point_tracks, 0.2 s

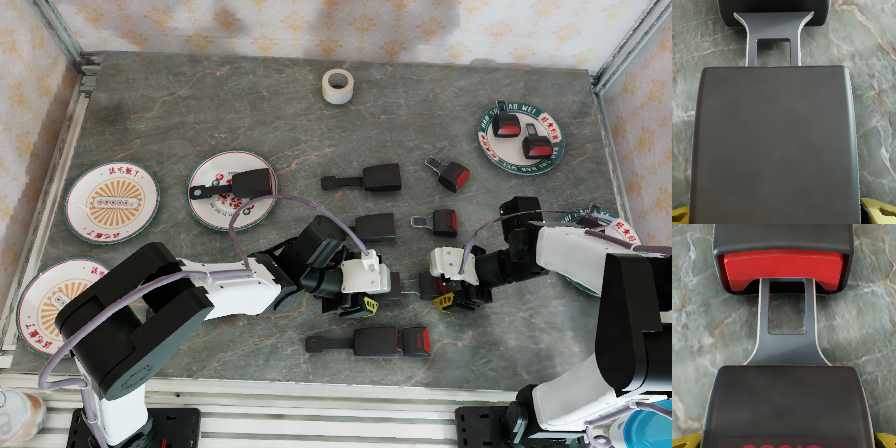R 182 110 852, -71 31 64, -4 -91 40, 53. L 61 115 849, 74 23 63, 4 92 -39, 49. Camera 839, 2 -40 -92
0: (499.1, 268.7, 0.775)
1: (439.9, 305.3, 0.837)
2: (434.9, 266.0, 0.866)
10: (318.9, 277.6, 0.774)
11: (371.6, 307.4, 0.836)
12: (368.9, 270.0, 0.862)

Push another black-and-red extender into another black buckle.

0: (487.2, 269.3, 0.772)
1: (425.1, 294.7, 0.836)
2: (422.7, 277.3, 0.849)
10: (325.5, 275.1, 0.763)
11: (380.6, 292.7, 0.827)
12: (380.0, 278.4, 0.836)
